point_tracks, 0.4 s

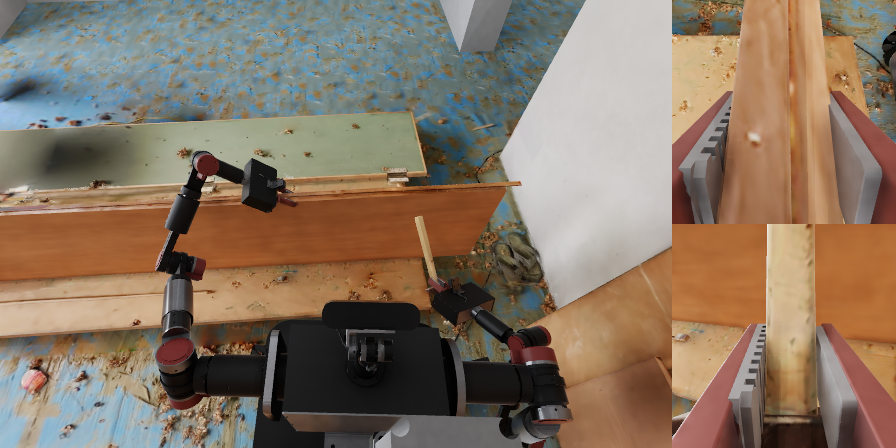R 296 171 1139, -47 -40 79, 88 -18 44, 16. L -134 -76 1177, 76 32 56, 7 83 -56, 27. Camera 1347, 0 -55 -83
0: (465.0, 303.9, 1.045)
1: (430.5, 282.9, 1.131)
2: (439.8, 279.9, 1.147)
10: (258.2, 184.9, 1.110)
11: (292.4, 205.5, 1.164)
12: (292.4, 193.5, 1.190)

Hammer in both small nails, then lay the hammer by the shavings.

0: (454.4, 304.8, 1.140)
1: (425.2, 293.3, 1.241)
2: (429.7, 289.9, 1.247)
10: (258.2, 184.9, 1.110)
11: (292.4, 202.1, 1.172)
12: (292.4, 196.9, 1.183)
